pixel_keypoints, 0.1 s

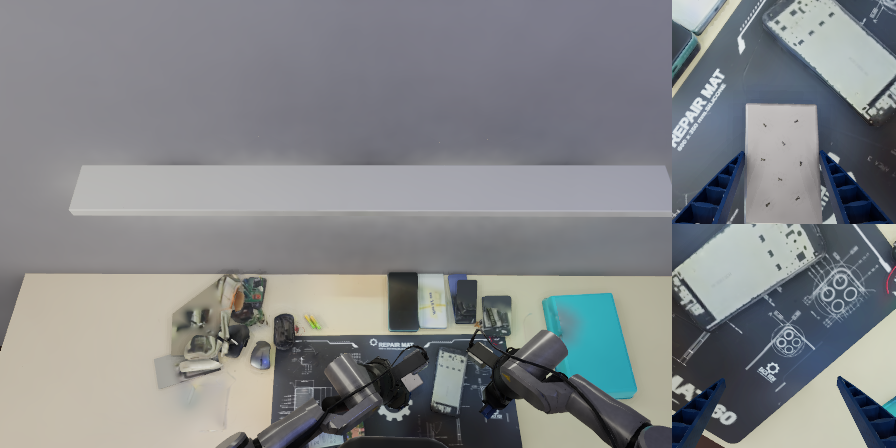R 380 398 1245, 2 49 87, 72 -61 33, 101. L 156 388 1307, 45 19 87, 53 73 -43, 63. Camera 1362, -2 -49 -87

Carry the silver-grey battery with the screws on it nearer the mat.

R675737500645782500677727500 L546741507572755509555716505
